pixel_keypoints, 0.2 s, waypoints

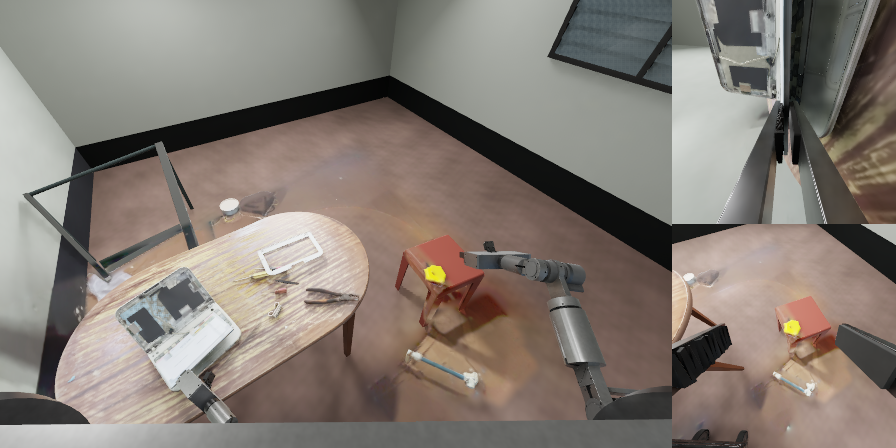R 501 110 1038, -2 -2 100, 100 -1 2, 96. L -466 472 904, -75 -16 64, 29 80 53, 5. Base. Camera 1040, -1 -69 -72

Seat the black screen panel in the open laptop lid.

R658553500 L369757500352728497350724503 B500500500
